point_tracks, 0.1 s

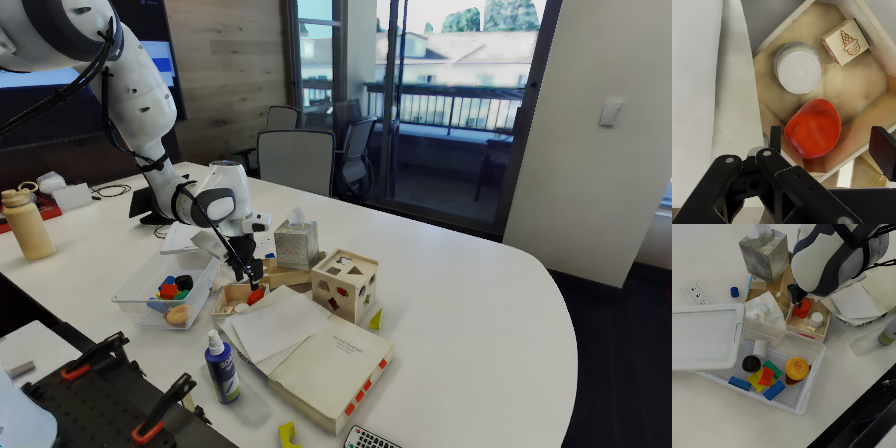R -248 165 941, 3 90 44, -75 -27 60, 67. Camera 666, -1 -89 -45
0: (240.6, 245.7, 0.888)
1: (256.7, 289.1, 0.915)
2: (238.1, 277.4, 0.967)

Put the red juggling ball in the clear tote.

0: (242.4, 248.4, 0.897)
1: (257.8, 291.6, 0.923)
2: (239.8, 279.4, 0.977)
